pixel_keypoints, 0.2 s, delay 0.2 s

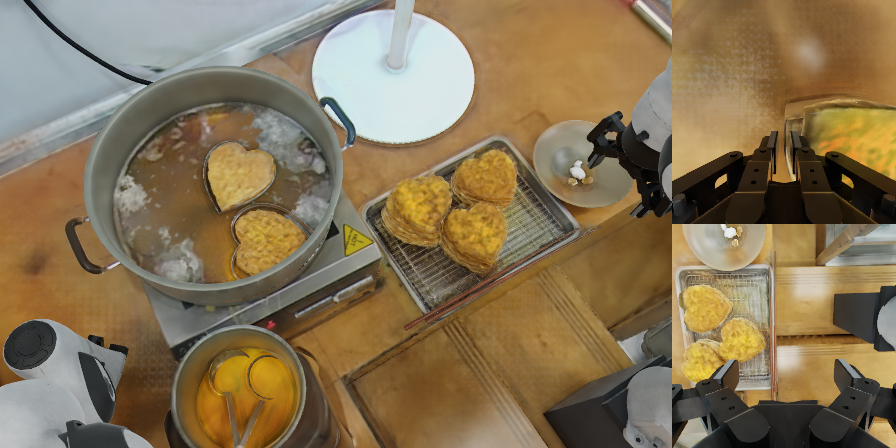R 404 -54 847, 3 42 91, 50 78 -38, 85. L -449 285 1096, -11 37 92, -18 90 -39, 12. Camera 1182, 0 -40 -92

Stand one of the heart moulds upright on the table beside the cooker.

R816377500 L242714500259738501264718499
